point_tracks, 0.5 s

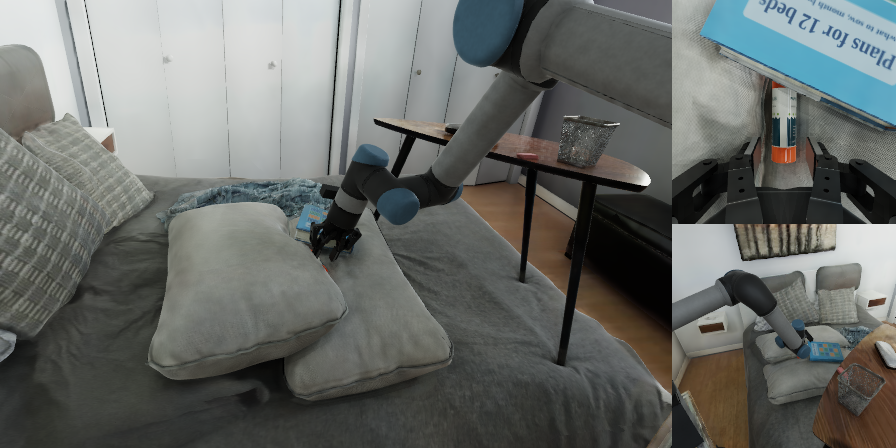R -27 76 1038, -37 79 49, 88 12 47, 41. Camera 243, 7 -90 -44
0: (343.3, 216.4, 0.978)
1: (314.5, 252.8, 1.023)
2: (335.6, 254.9, 1.052)

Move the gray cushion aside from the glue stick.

0: (341.0, 221.7, 0.986)
1: (312.6, 257.7, 1.032)
2: (333.6, 259.6, 1.060)
